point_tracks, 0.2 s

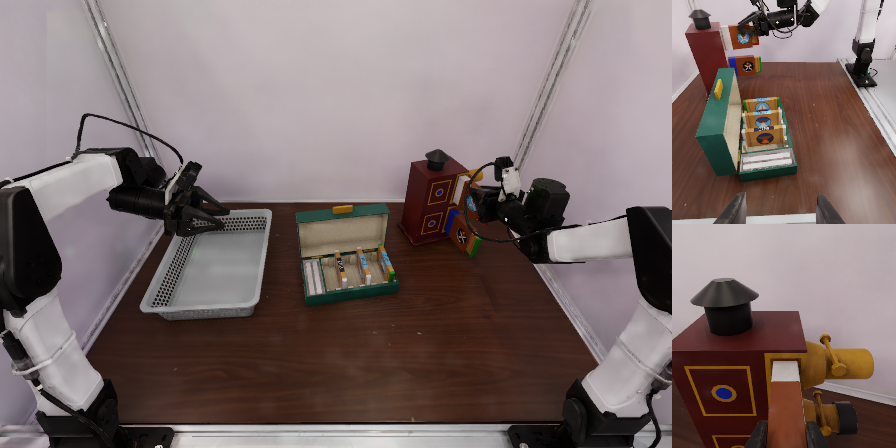R 357 -83 800, -31 -53 79, 95 -20 24, 21. L -235 -13 645, 96 21 19, 2 63 -78, 42. Camera 659, 0 -77 -63
0: (514.3, 215.0, 0.705)
1: (471.3, 192.2, 0.795)
2: (485.2, 189.3, 0.805)
10: (157.0, 204.2, 0.622)
11: (216.0, 227.2, 0.621)
12: (224.1, 208.5, 0.669)

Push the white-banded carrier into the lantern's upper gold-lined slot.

0: (514.4, 215.0, 0.705)
1: (466.4, 193.4, 0.792)
2: (489.8, 188.6, 0.809)
10: (157.0, 204.2, 0.622)
11: (216.0, 227.3, 0.621)
12: (224.1, 208.5, 0.669)
